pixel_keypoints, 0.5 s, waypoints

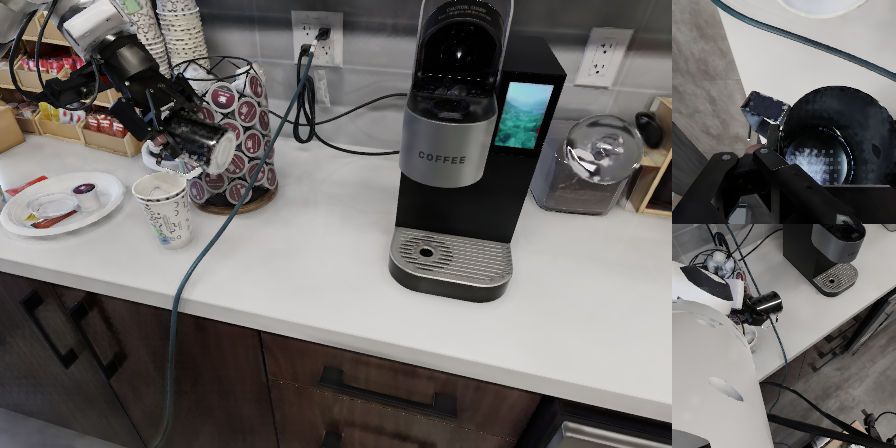R -224 -125 634, 56 77 31, 33 -55 77, 70. Camera 490, 0 -80 -60

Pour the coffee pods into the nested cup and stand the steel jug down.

R361246375369385470392364418
